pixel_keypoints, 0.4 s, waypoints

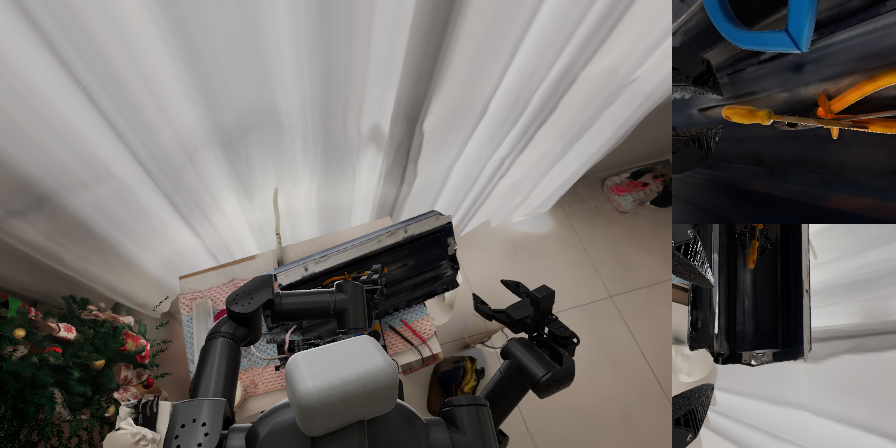R 422 175 1134, -37 -42 83, 91 -35 23, 92. L 150 164 1304, 32 -20 93, -20 -97 -15, 27. Camera 1312, 1 -41 -91

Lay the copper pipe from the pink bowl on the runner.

L510598409521568419527595413
